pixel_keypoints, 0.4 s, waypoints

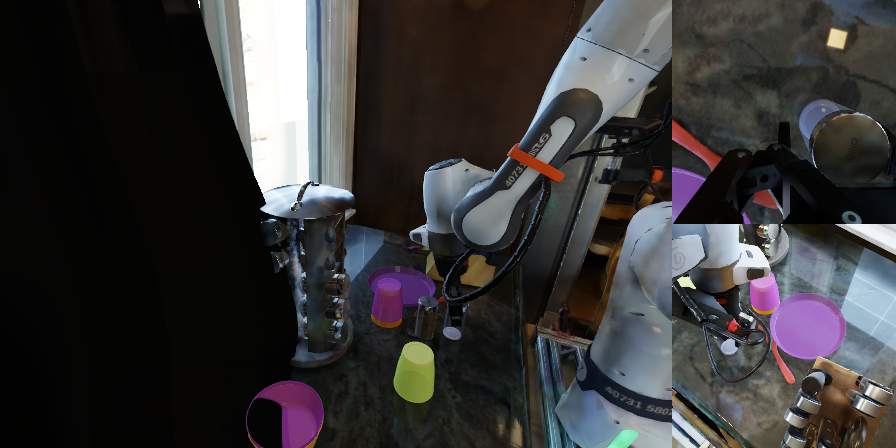R 269 203 739, 19 92 34, -24 38 -89, 57. Camera 532, 1 -92 -40

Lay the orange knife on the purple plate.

R616521476620580479617611474
